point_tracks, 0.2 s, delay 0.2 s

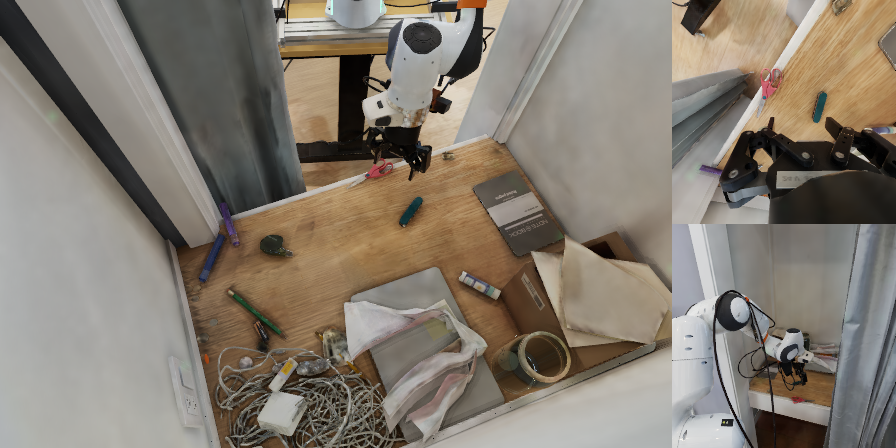R 135 -125 1063, -5 59 81, 84 46 -28, 88. Camera 993, 0 -45 -89
0: (402.0, 131.8, 0.966)
1: (373.6, 160.7, 1.078)
2: (414.4, 180.3, 1.048)

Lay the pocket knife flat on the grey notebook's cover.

0: (429.0, 160.4, 0.996)
1: (391.8, 188.5, 1.094)
2: (430.8, 211.7, 1.065)
